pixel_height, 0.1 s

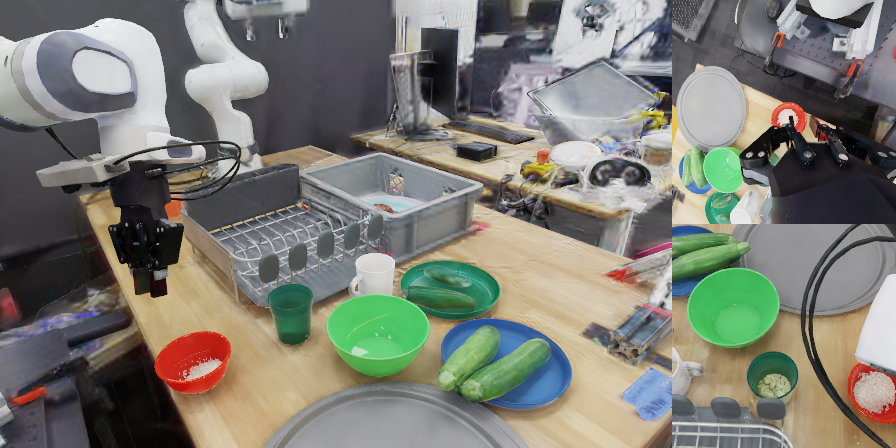R -277 322 514, 1 94 -34, -85 19 49, 30. Camera 493, -2 42 91, 100 5 0

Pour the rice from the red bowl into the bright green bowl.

R153299138490495498499
